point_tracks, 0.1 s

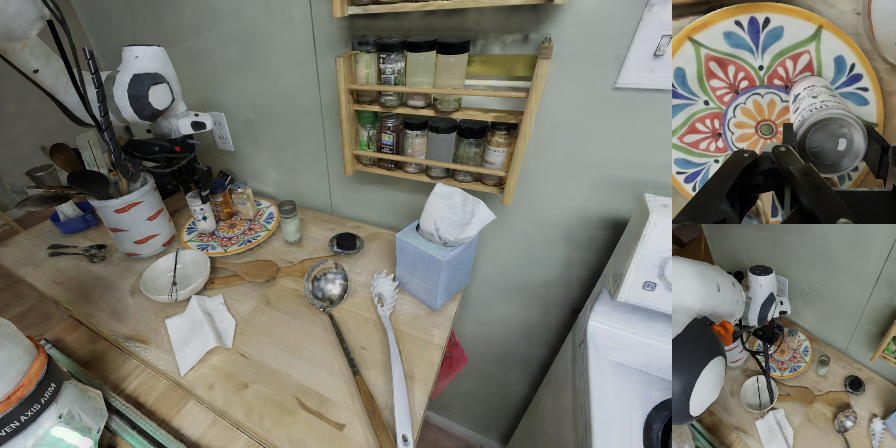R -355 -69 842, 7 81 58, -89 -22 40, 51. Camera 525, -8 -80 -59
0: (181.6, 153.6, 0.772)
1: (207.7, 199.9, 0.828)
2: (187.7, 194.8, 0.857)

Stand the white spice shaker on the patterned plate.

0: (182.1, 153.6, 0.773)
1: (202.8, 198.3, 0.837)
2: (194.2, 196.0, 0.850)
